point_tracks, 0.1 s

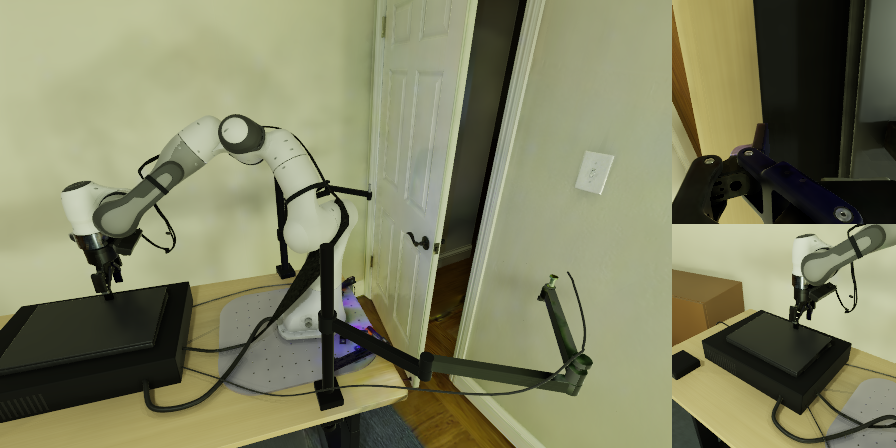R -685 207 1027, 1 90 44, 26 42 -87, 83. Camera 740, 0 -90 -43
0: (103.0, 257.7, 0.974)
1: (120.4, 281.3, 1.071)
2: (109.7, 301.1, 0.982)

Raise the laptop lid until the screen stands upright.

0: (101.8, 264.0, 0.979)
1: (118.7, 287.2, 1.076)
2: (108.3, 307.3, 0.986)
